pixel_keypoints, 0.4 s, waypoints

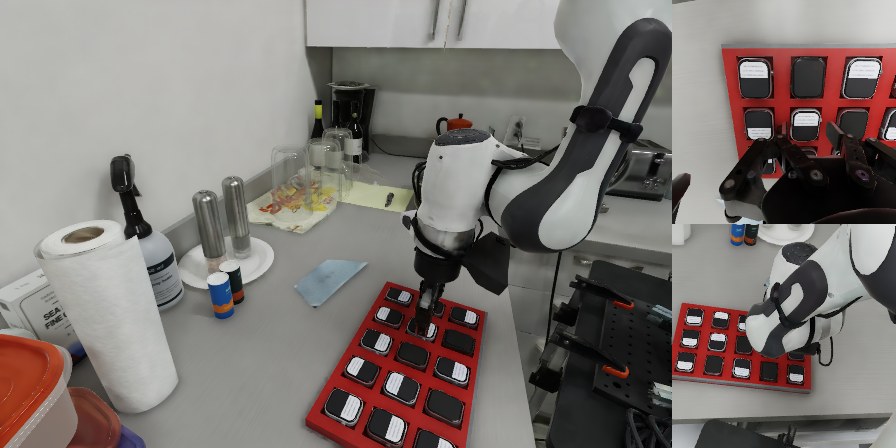R 165 179 602, -2 88 48, -45 42 -79, 55. Camera 483, 2 -88 -48

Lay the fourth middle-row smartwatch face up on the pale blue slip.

R596574512591631514581674508
